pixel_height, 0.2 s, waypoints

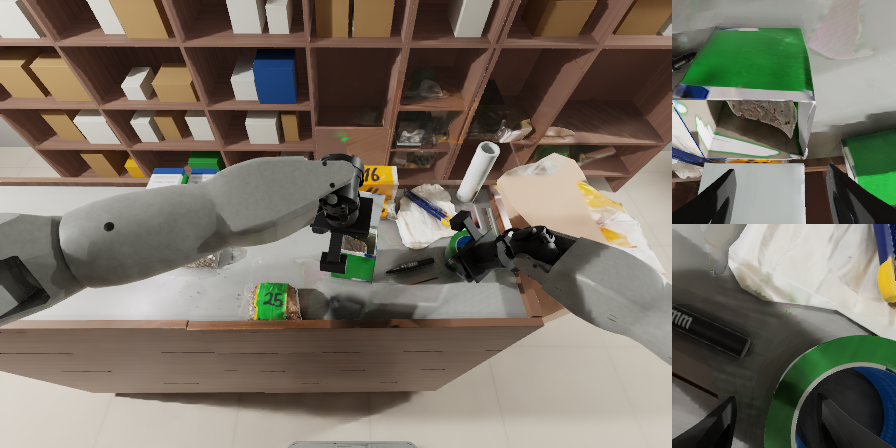R 280 686 368, -33 87 37, 76 1 65, 49. L 14 548 366, 5 95 29, -99 0 16, 56. Base. Camera 727, 0 83 56, 100 0 0

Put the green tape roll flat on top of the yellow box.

R457258043500500500494 L334231182499501501499
